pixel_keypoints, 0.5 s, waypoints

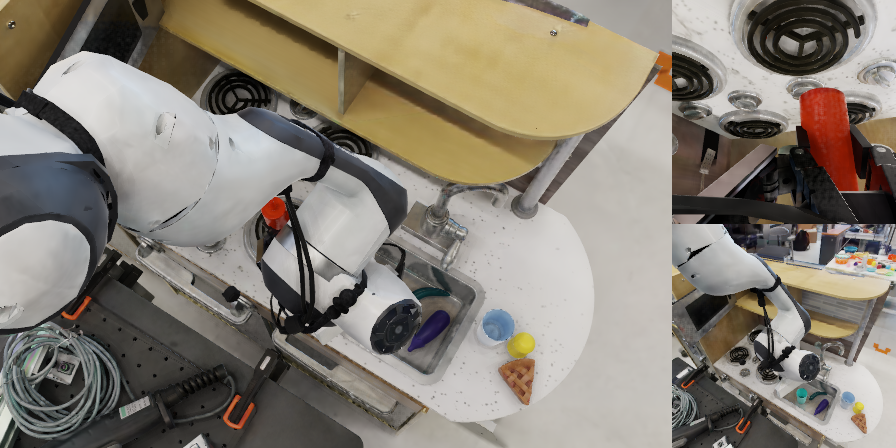R -82 0 1027, -43 -31 85, -80 56 -20, 32. Camera 1078, 0 -35 -94

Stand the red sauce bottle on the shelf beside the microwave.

R522517325521450345505451355
